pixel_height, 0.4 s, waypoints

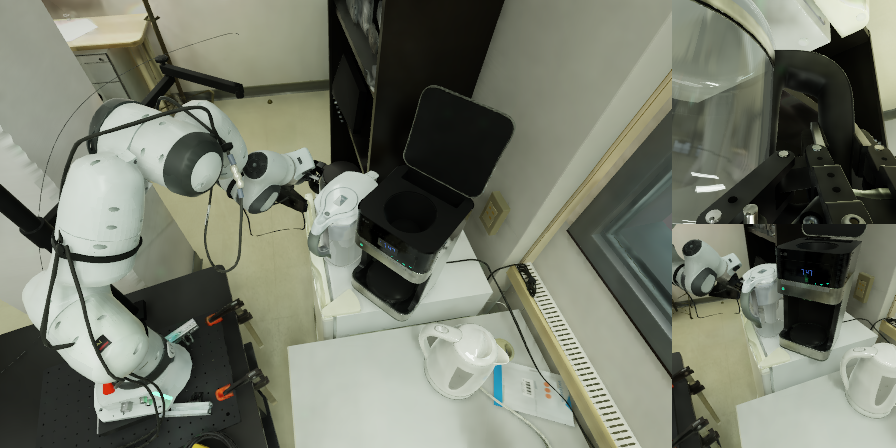R -80 841 850, 35 71 61, -88 4 47, 21. Camera 943, 0 80 61, 100 0 0

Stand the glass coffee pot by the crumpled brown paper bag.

R312180084501501502479
